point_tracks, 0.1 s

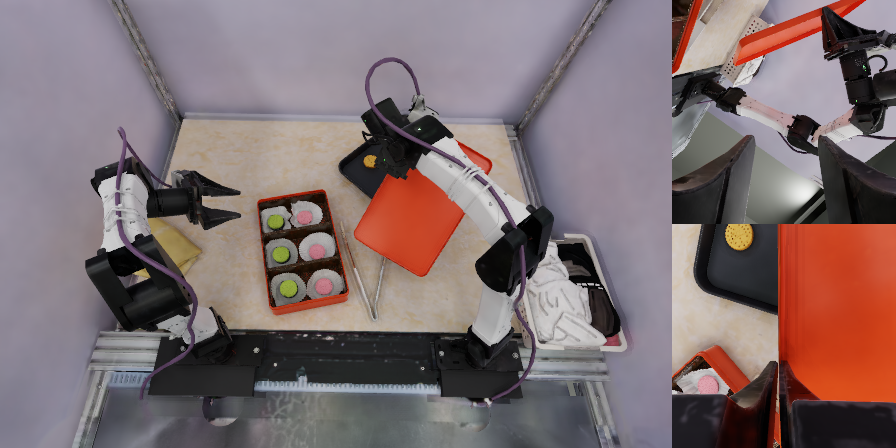R 133 -138 871, 18 -17 97, 86 51 -7, 2. L -219 -44 778, 85 -12 51, 13 -90 -43, 47. Camera 932, 1 -48 -88
0: (389.4, 167.4, 0.755)
1: (387.4, 164.1, 0.872)
2: (395.4, 168.7, 0.870)
10: (172.8, 209.3, 0.717)
11: (233.6, 188.9, 0.764)
12: (233.4, 217.6, 0.792)

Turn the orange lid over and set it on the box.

0: (363.9, 176.6, 0.711)
1: (364.6, 153.6, 0.813)
2: (372.9, 157.0, 0.814)
10: (176.1, 196.4, 0.723)
11: (235.9, 178.7, 0.778)
12: (238.0, 210.3, 0.781)
